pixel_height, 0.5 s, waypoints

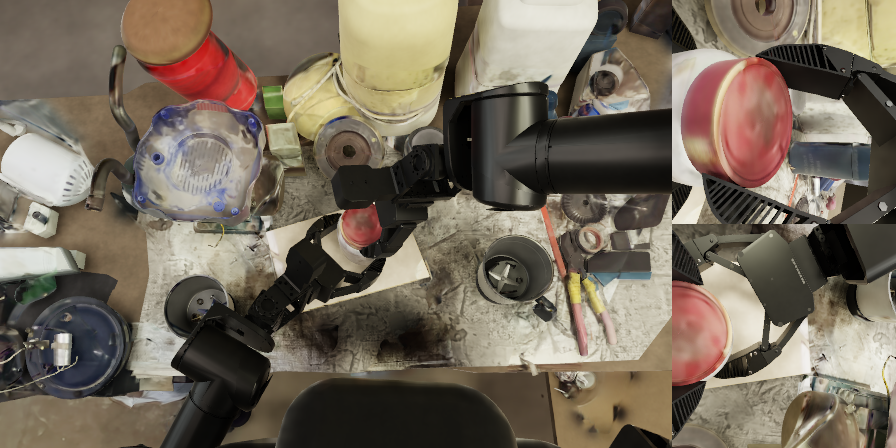R -16 762 226, -48 87 -11, -23 0 97, 75. L -5 825 234, 67 38 64, 70 0 -72, 88. Camera 868, -7 95 29, 100 7 0

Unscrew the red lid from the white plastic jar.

R361229105500458499459 L367234043500500500459
